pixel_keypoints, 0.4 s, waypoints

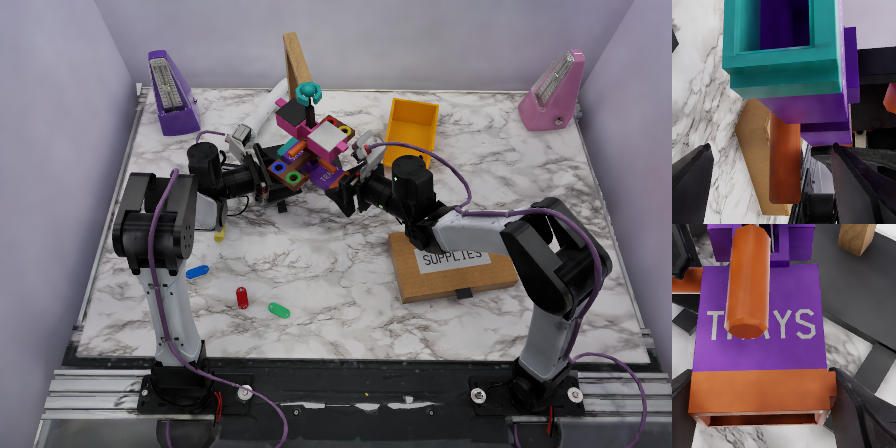R 7 -85 989, -76 -44 48, 63 -66 40, 55. L -83 -88 1013, 90 -30 32, 20 -37 -91, 52. Camera 936, 1 -50 -87

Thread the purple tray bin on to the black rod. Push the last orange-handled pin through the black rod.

R551474500493452503513423498 L395468489453432485450454492
